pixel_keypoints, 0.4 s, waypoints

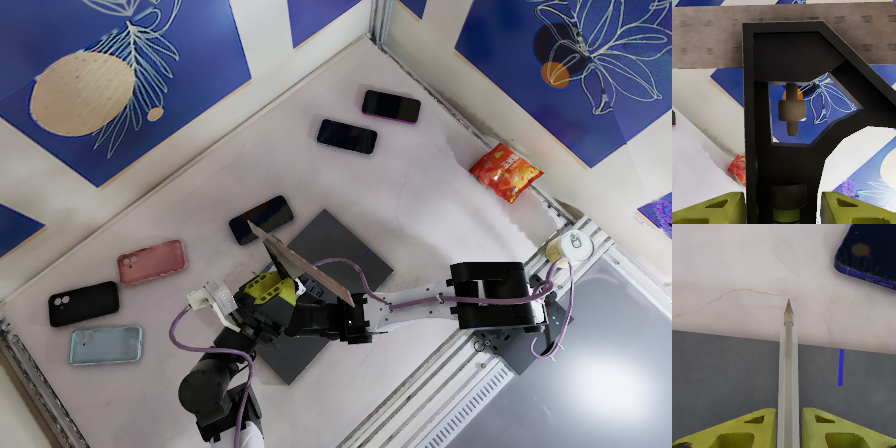R -128 139 935, -69 -26 68, 57 -77 28, 7. L -82 89 679, 59 -80 12, 52 27 -81, 28. Camera 999, 0 -29 -96

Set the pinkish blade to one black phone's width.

R475634542438602538444592535 L407674533443576524438569493
